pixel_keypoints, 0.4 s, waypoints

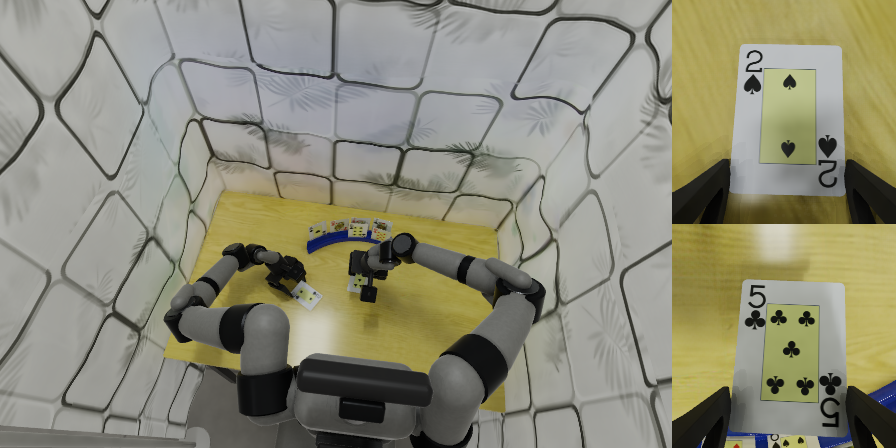R 81 144 1184, -16 38 91, -98 -16 -11, 62. L -125 201 1260, 50 71 49, -59 70 -41, 62. Camera 1210, 3 -49 -87

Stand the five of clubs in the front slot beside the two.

R521550508525543515502546516 L440558501454609502468583499
